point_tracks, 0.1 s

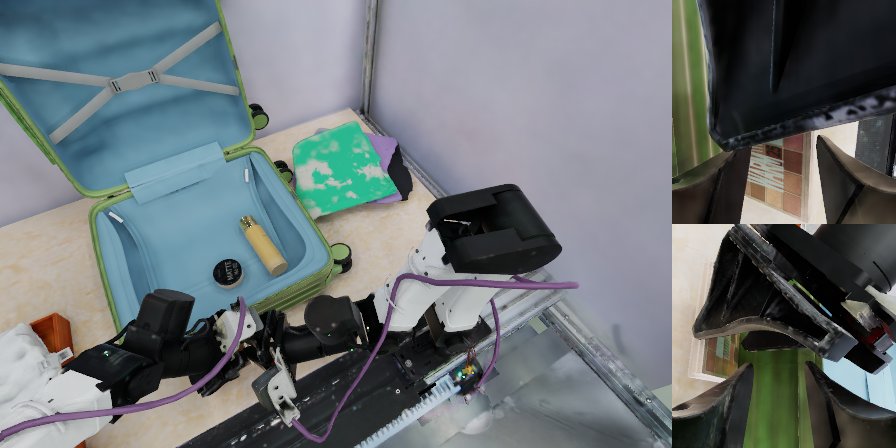R -161 211 637, -96 26 9, -28 -88 -38, 40. L -193 249 663, 50 21 84, 52 70 -48, 47. Camera 753, 0 -60 -80
0: (309.2, 328.0, 0.626)
1: (250.2, 356.9, 0.649)
2: (237.3, 331.1, 0.626)
10: (172.1, 369.3, 0.562)
11: (237.3, 377.5, 0.647)
12: (223.3, 344.8, 0.679)

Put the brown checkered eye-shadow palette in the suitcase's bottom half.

0: (317.8, 330.6, 0.640)
1: (264.1, 359.9, 0.673)
2: (249.4, 336.0, 0.650)
10: (173.7, 366.4, 0.564)
11: (239.2, 371.4, 0.651)
12: (224.9, 339.8, 0.680)
